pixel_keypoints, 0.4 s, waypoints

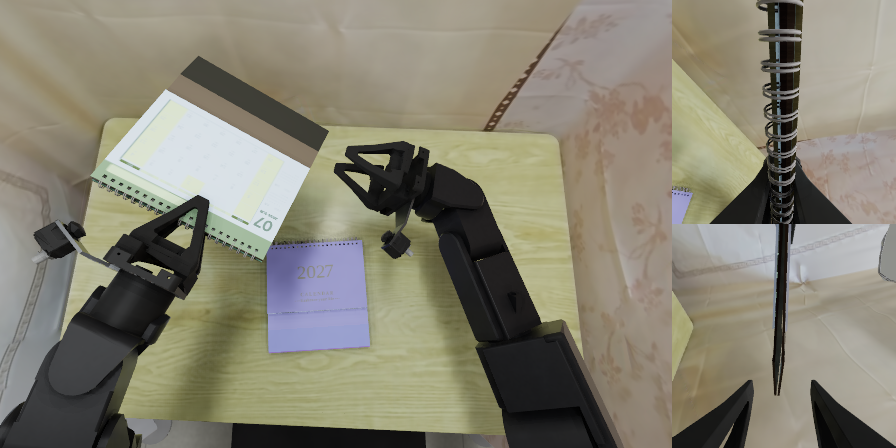R 17 -82 448, -92 -32 -21, 31 -29 -91, 45. L -151 -17 366, 38 -83 40, 32 -28 -90, 11. Camera 671, 0 -22 -98

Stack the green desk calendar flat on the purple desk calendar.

R551430481467399468476368486 L295630500363473515364482486
